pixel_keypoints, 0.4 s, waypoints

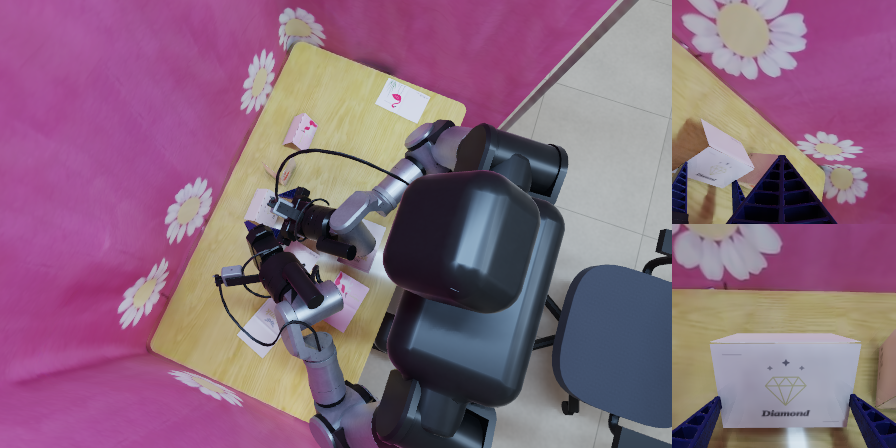R -168 -34 1158, -77 -19 61, 35 -92 16, 93. L -205 1 978, -58 -55 60, -6 -70 -71, 0. Camera 1193, -1 -17 -99

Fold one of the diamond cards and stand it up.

R471496514432510514447458512 L437547500411496500413505500
